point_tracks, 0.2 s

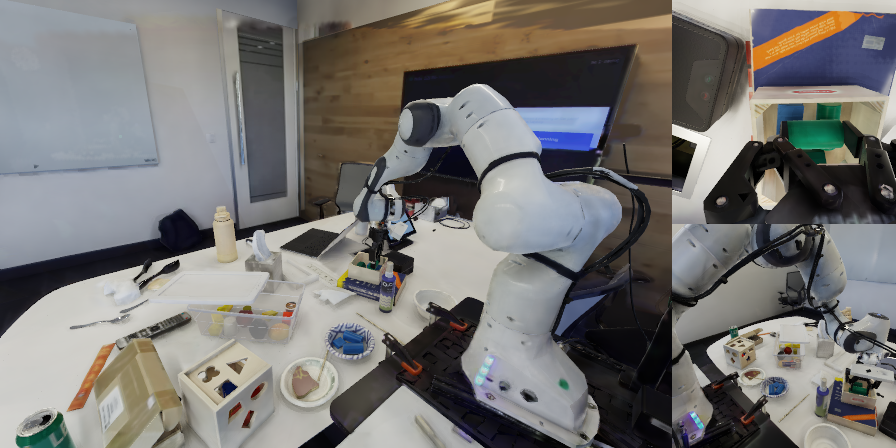R 163 164 1206, -4 94 34, -40 30 -87, 60. Camera 658, 3 -94 -34
0: (377.9, 236.8, 1.166)
1: (378.1, 259.8, 1.241)
2: (372.6, 267.8, 1.172)

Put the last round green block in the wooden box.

0: (378.1, 236.7, 1.164)
1: (377.0, 261.6, 1.221)
2: (374.3, 265.6, 1.187)
